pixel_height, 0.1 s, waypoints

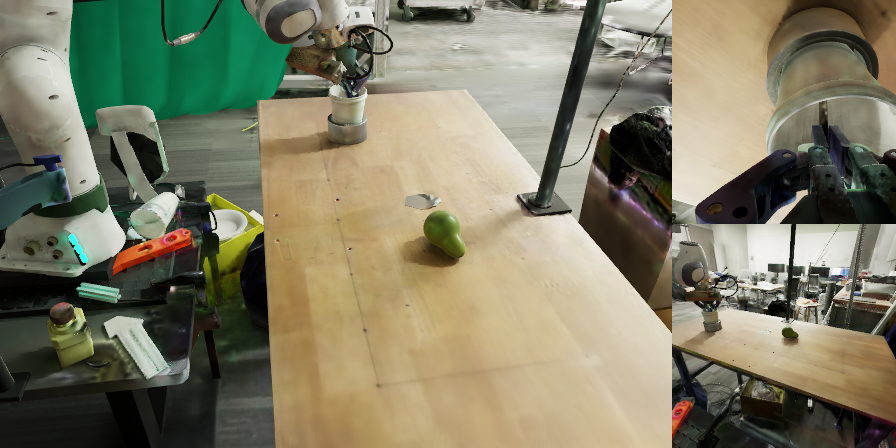R 41 510 1215, 25 92 31, -75 -2 66, 6. Camera 612, 0 59 81, 100 0 0

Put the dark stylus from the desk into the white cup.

R351096101499498498508
